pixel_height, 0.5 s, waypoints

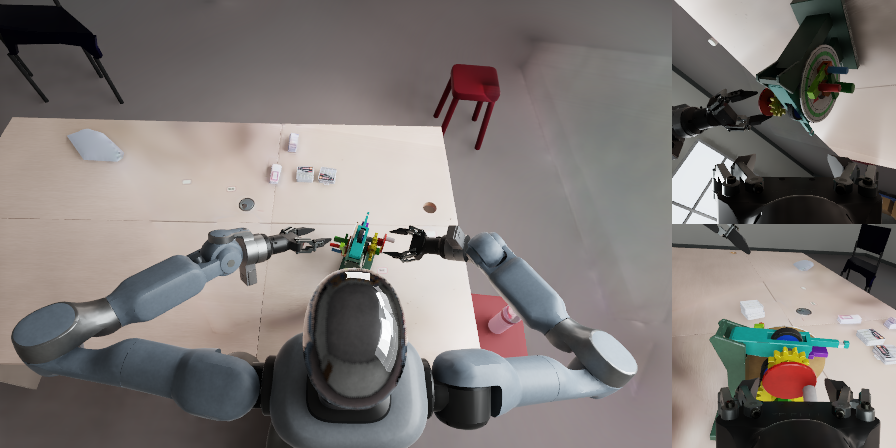R 176 1061 579, -81 48 33, 33 -10 94, 72. L -31 957 546, 79 42 45, -61 46 65, 80. Camera 1247, 1 85 52, 100 -1 0

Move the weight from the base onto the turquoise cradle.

R405241172499500499477 L321235290500500500501
